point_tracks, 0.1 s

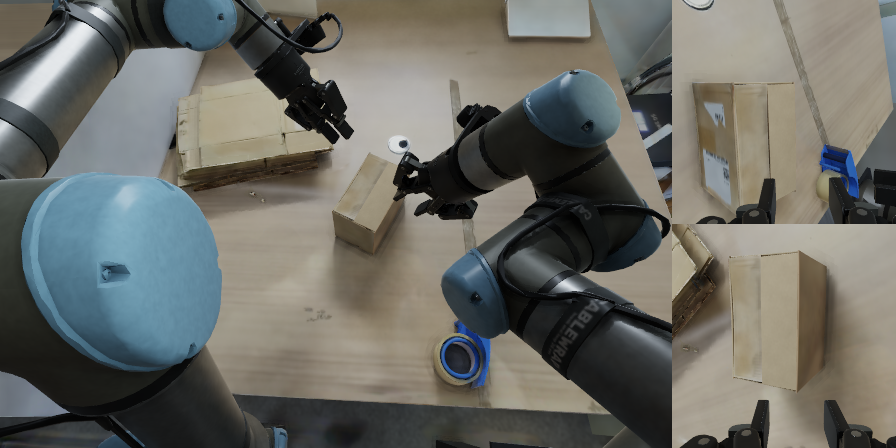R 124 -37 639, -32 23 92, 81 57 15, 40. L 6 -163 692, 65 61 45, 58 -2 -81, 39. Camera 788, -5 -44 -89
0: (453.9, 177.4, 0.529)
1: (396.2, 191.3, 0.635)
2: (424.3, 211.9, 0.643)
10: (293.1, 82.5, 0.638)
11: (349.4, 130.5, 0.668)
12: (330.2, 137.3, 0.716)

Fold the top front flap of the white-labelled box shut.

done
